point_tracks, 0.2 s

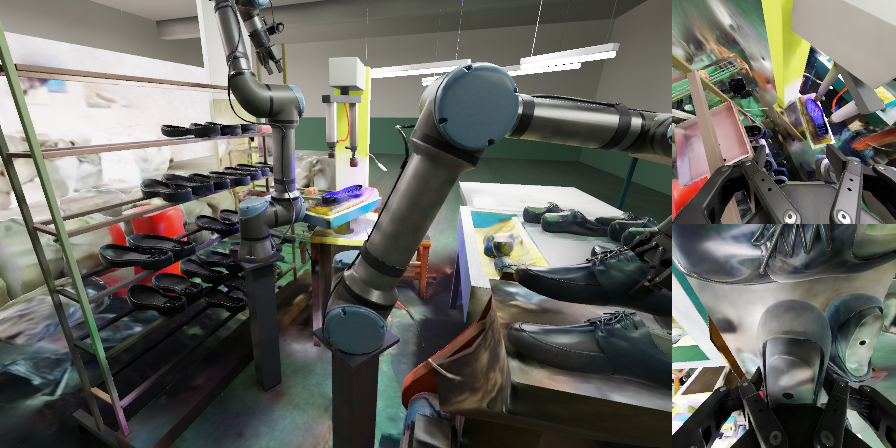R 567 121 611, -42 78 47, -40 31 -86, 83. L -260 -656 1358, 37 74 56, 62 25 -74, 88. Camera 523, 0 -94 -33
0: (681.7, 239.6, 0.555)
1: (614.7, 274.1, 0.656)
2: (636.0, 299.3, 0.567)
10: (262.7, 44.4, 1.291)
11: (282.6, 72.4, 1.318)
12: (270.8, 74.9, 1.398)

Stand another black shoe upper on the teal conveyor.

0: (678.6, 231.3, 0.566)
1: (617.5, 268.5, 0.655)
2: (623.7, 281.7, 0.605)
